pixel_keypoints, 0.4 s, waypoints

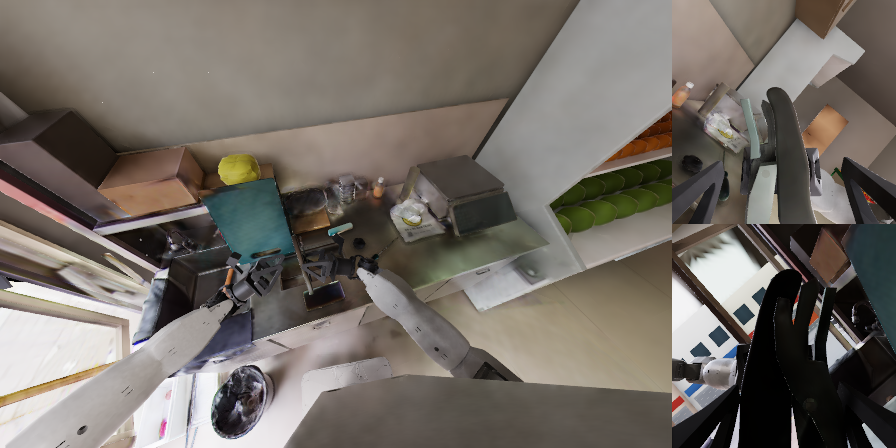R -95 118 586, -95 -17 -24, -21 -17 96, 71. L -168 116 563, 80 -60 8, 23 19 -95, 89. Base. Head -8 52. Camera 778, 0 -61 -79

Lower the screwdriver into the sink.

R506562496471560529469551463 L411595500443570492445547507 B500500500
